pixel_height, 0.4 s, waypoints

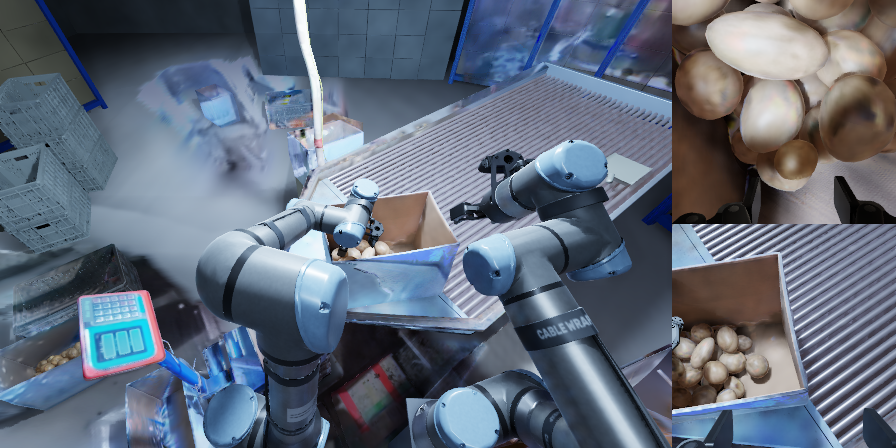R 328 523 483, -1 88 47, 100 1 0, 88. L 15 837 642, -20 97 10, -27 4 -96, 54. Camera 973, -1 74 67, 100 1 0

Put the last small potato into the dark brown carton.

L341254101499500500499
